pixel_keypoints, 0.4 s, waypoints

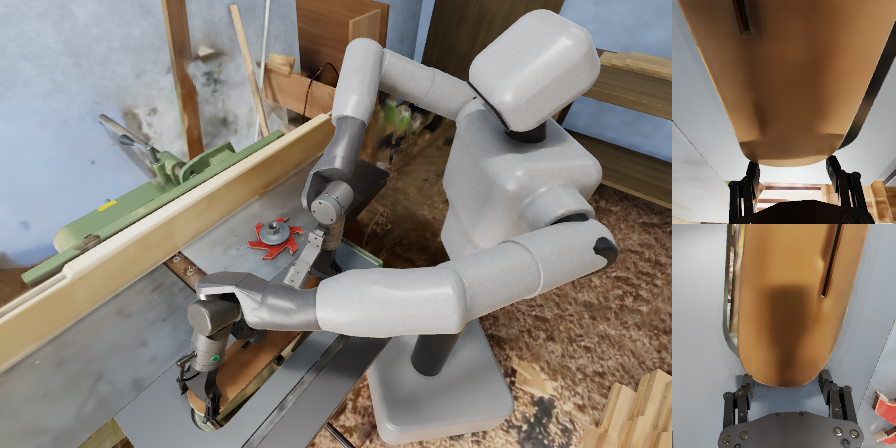R -38 138 877, -12 71 69, -88 -40 25, 66. L -269 343 679, -33 81 48, 77 53 -37, 68. Camera 758, 0 -69 -72

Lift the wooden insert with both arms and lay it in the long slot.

R489546488496604489470584486 L375716504378795509354750504
